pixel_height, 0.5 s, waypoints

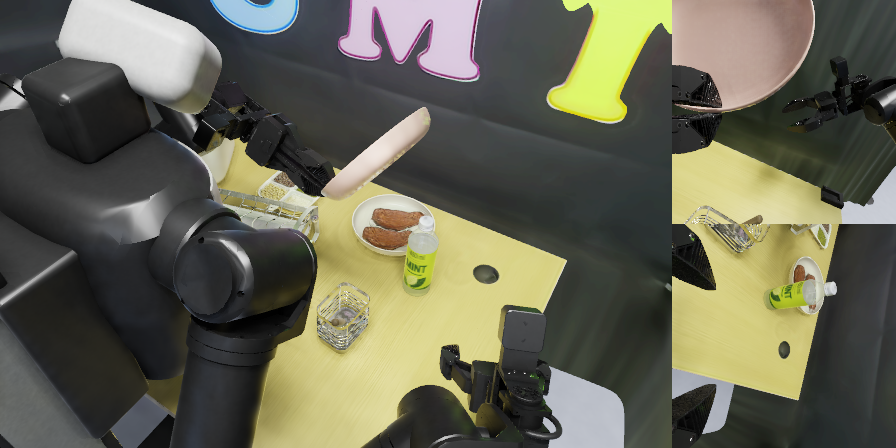R 235 700 440, 16 58 80, 98 -2 -19, 92. L -9 554 658, 76 38 -54, -50 86 -11, 4. Camera 924, 0 69 72, 100 0 0

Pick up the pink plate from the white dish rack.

L335219254598528523496
